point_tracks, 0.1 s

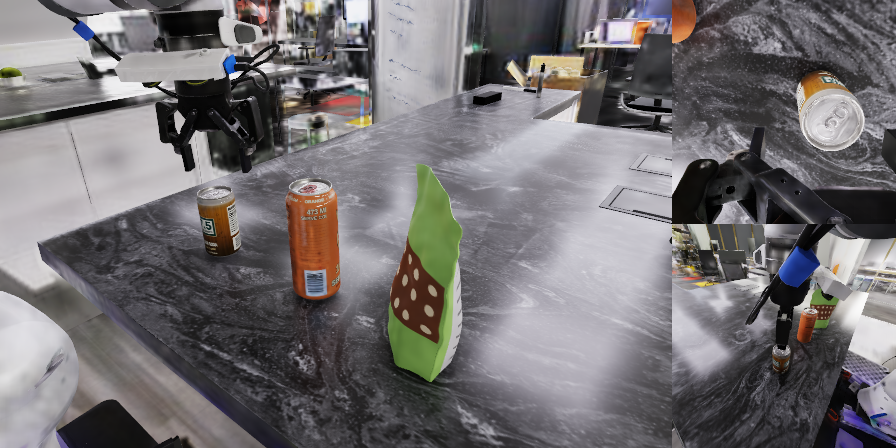R -177 -82 693, 5 89 45, -98 -3 19, 86. Camera 372, -3 -89 -45
0: (203.7, 87.9, 0.640)
1: (251.5, 170.2, 0.684)
2: (185.7, 169.3, 0.703)

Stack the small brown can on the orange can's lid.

0: (198.8, 86.3, 0.643)
1: (245.0, 169.1, 0.687)
2: (179.9, 167.0, 0.706)
